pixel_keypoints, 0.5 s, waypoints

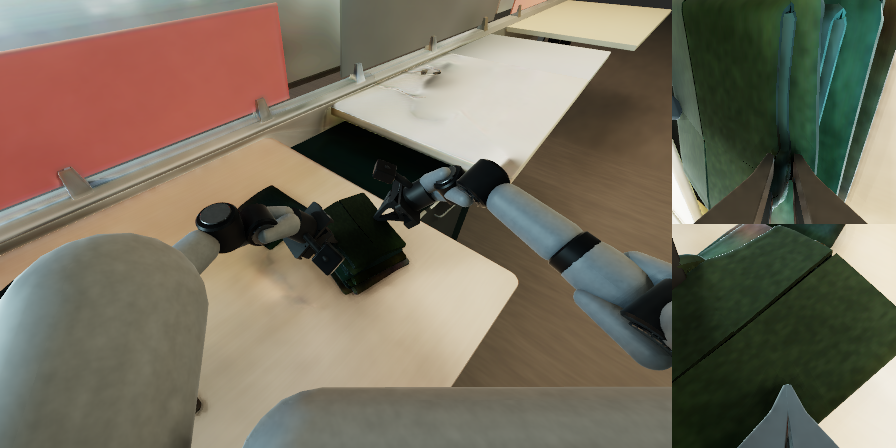R 99 -16 691, -67 40 62, 22 -69 69, 0. L -10 39 652, 55 32 77, -65 75 16, 11. Base. Camera 546, -2 -71 -70

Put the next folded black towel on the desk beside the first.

R588451490543492489544483490 L458493480492527481498516483 B500500500
